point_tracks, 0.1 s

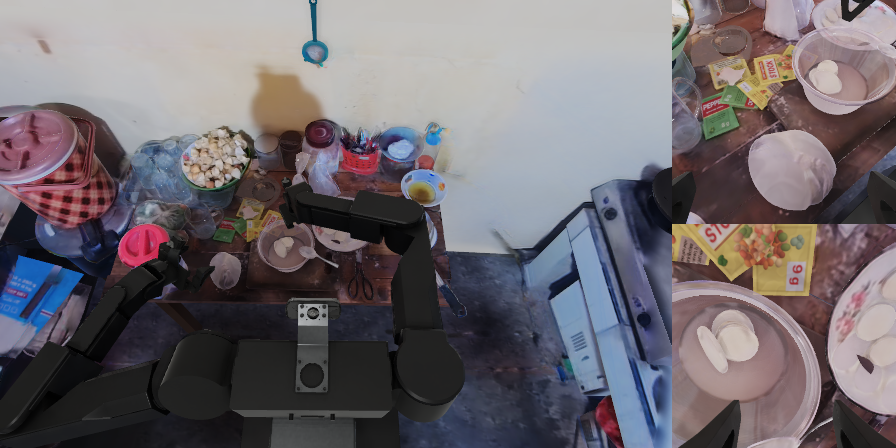R -111 -7 1235, -6 42 90, 90 -37 23, 53. L -374 95 1089, 48 -27 83, 80 52 -29, 99. Camera 1219, 1 -51 -86
0: (298.8, 203.5, 1.126)
1: (288.6, 226.3, 1.226)
2: (310.6, 217.5, 1.243)
10: (160.5, 275.7, 0.989)
11: (213.6, 271.3, 1.072)
12: (182.7, 247.2, 1.107)

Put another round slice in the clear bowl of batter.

0: (320.1, 198.4, 1.146)
1: (308.5, 222.0, 1.245)
2: (330.5, 214.3, 1.261)
10: (160.5, 275.7, 0.989)
11: (213.6, 271.3, 1.072)
12: (182.8, 247.2, 1.107)
